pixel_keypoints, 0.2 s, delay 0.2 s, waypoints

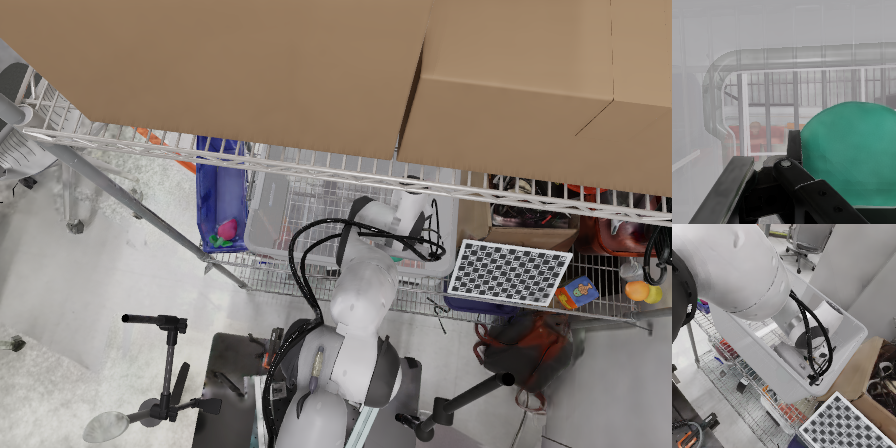R 178 87 1326, -2 53 85, -99 -15 7, 66. Camera 1328, 0 -29 -96

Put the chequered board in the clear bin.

R565512496577546497542539498
